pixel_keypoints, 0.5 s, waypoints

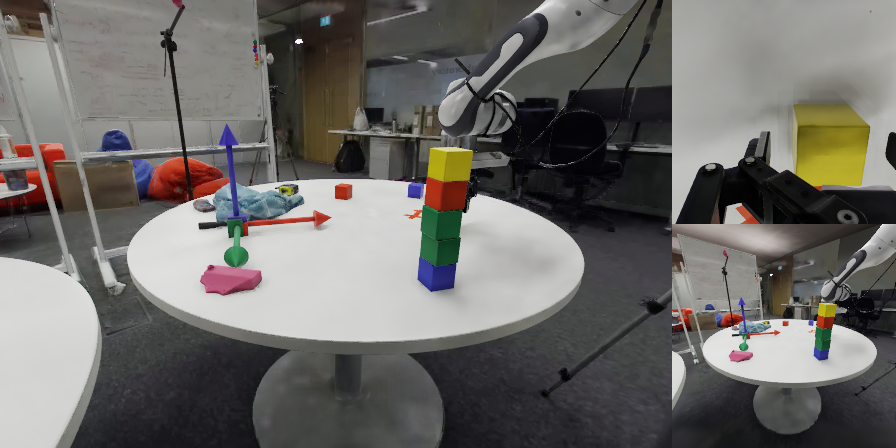R 317 -26 913, 1 95 30, -93 11 -34, 89. Camera 308, 0 -95 -32

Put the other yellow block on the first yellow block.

R617425506618488497605490520
